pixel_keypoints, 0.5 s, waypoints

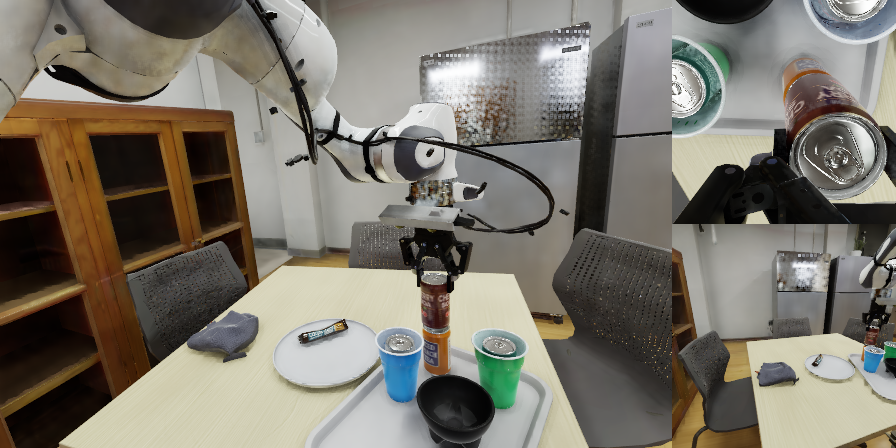R 201 123 665, 10 97 24, -78 -7 62, 58. Camera 501, -10 -97 -24

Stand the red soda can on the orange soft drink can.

R597506500621598494577584507
